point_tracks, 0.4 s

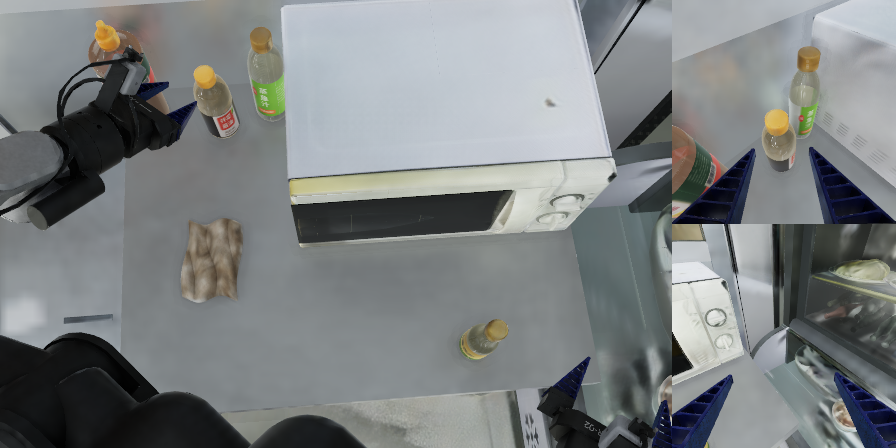R 371 207 860, 52 -70 49, 85 48 -21, 103. L -243 -198 1027, 52 -53 67, 81 56 -18, 55. Camera 1124, 0 -32 -95
0: (593.5, 466.9, 0.801)
1: (579.9, 359.7, 0.873)
2: (670.1, 410.9, 0.847)
10: (120.7, 128.8, 0.947)
11: (197.0, 108.2, 1.021)
12: (159.7, 82.4, 1.034)

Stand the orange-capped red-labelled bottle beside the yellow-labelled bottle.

10: (124.6, 124.2, 0.955)
11: (199.9, 104.0, 1.029)
12: (162.7, 78.6, 1.043)
